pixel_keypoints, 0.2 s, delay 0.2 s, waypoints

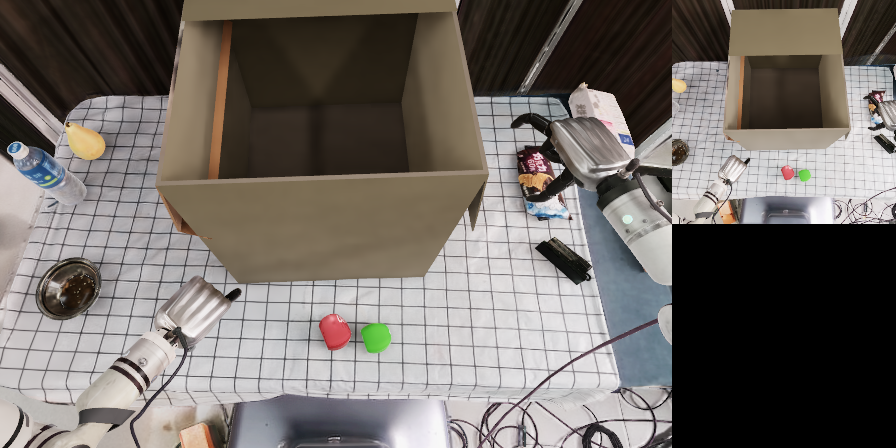R 297 -98 662, -56 12 82, -21 -98 -1, 105, tips -18 63 141, -24 158 141, -27 81 82, -41 81 70, -57 80 61. L -224 167 756, -8 29 95, 59 -75 28, 102, tips -17 61 142, -10 153 146, 9 80 89, 27 80 84, 43 78 76. Camera 882, -2 -40 -92

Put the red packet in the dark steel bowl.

R770375500696468500678347500i500501500 L411668513442628511387699516t500500500i500501500
